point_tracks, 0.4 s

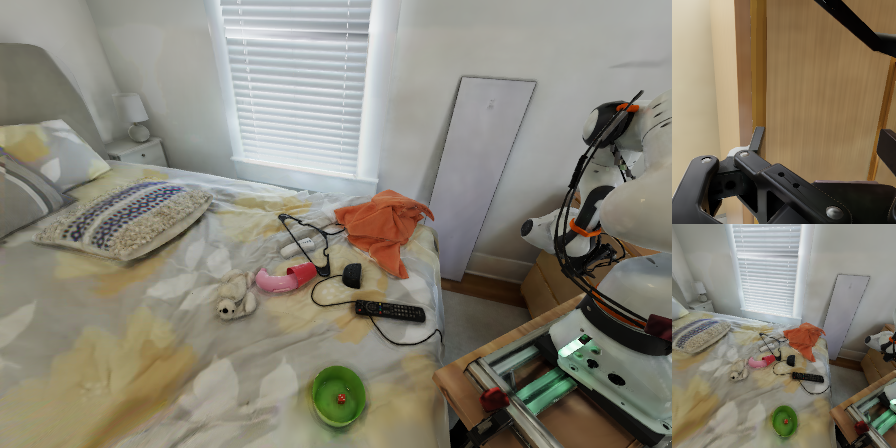R 1002 169 995, 89 45 4, -39 71 59, 89. Camera 667, 3 -83 -56
0: (578.4, 254.9, 0.990)
1: (621.0, 260.2, 0.963)
2: (592.1, 278.2, 1.027)

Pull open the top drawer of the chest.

0: (584.4, 258.2, 1.000)
1: (626.8, 263.7, 0.972)
2: (597.8, 281.2, 1.036)
